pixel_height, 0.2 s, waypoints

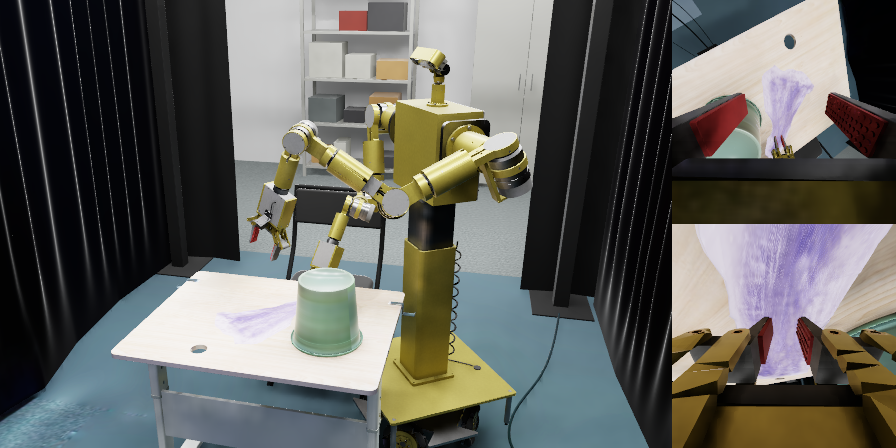R -84 935 1814, -35 84 -41, 67 -8 -74, 27. L -205 649 1562, -29 93 21, -70 -36 62, 81. Camera 959, 0 34 94, 100 0 0

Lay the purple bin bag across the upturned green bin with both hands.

R311300024500500500473 L260262274493500501502
